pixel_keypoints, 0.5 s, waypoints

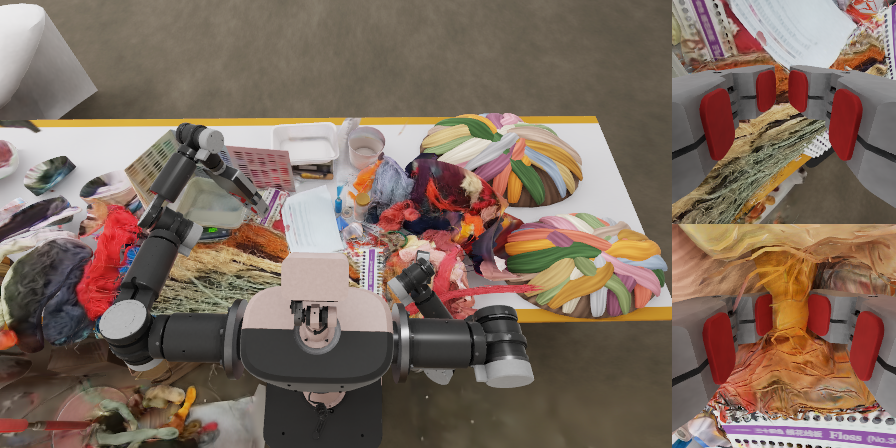R 296 210 1495, 12 22 97, -21 96 -20, 27. L -260 -39 1389, 32 47 82, 78 36 -51, 18. Camera 1473, 1 -46 -89

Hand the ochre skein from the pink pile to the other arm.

R581581498579579497577590499 L409456501429485502424482499
